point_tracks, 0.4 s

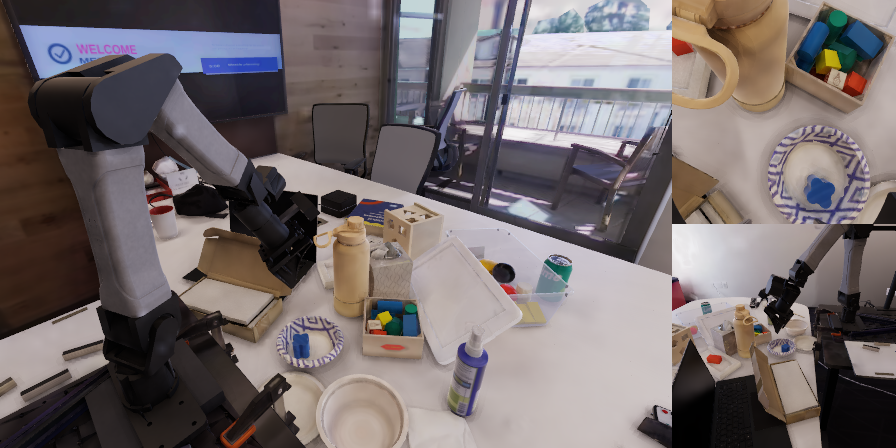R -107 118 713, 51 67 54, 40 37 -84, 47. Camera 592, -2 -90 -44
0: (251.2, 242.7, 0.648)
1: (282.9, 270.4, 0.741)
2: (291.3, 286.1, 0.685)

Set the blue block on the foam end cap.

0: (245.0, 263.7, 0.628)
1: (280.2, 290.3, 0.717)
2: (283.8, 310.6, 0.660)
